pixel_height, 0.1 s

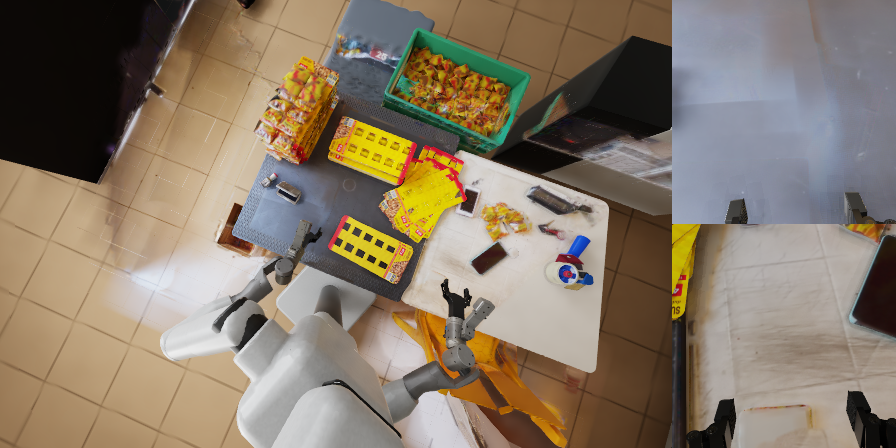R 448 852 -154, 36 62 70, 90 -2 -44, 72. L -99 946 76, 31 68 66, 92 -4 -39, 63. Camera 983, 0 100 9, 100 0 0

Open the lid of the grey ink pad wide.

R445282107498499501500 L307220050501501500489
